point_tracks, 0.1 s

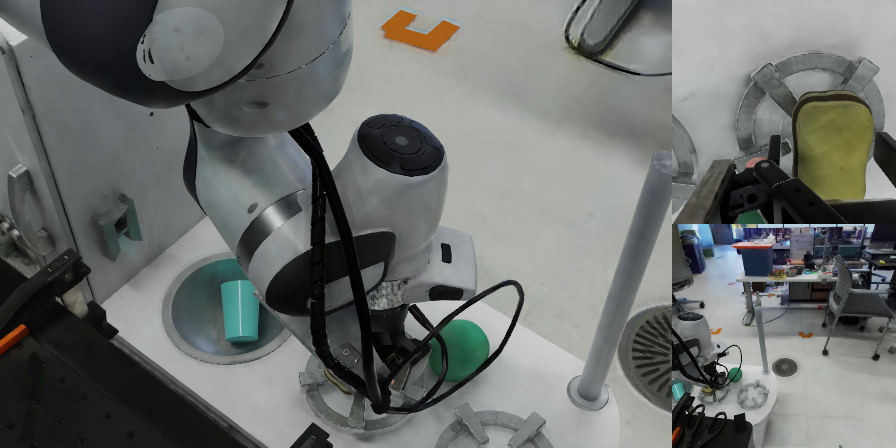R 27 142 974, -7 59 80, -69 -61 39, 68. Camera 878, 0 -66 -75
0: (373.6, 298.0, 0.878)
1: (391.2, 385.9, 0.957)
2: (333.1, 330.9, 0.991)

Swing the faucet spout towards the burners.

0: (372.5, 286.3, 0.861)
1: (392.7, 378.9, 0.938)
2: (329.3, 319.2, 0.975)
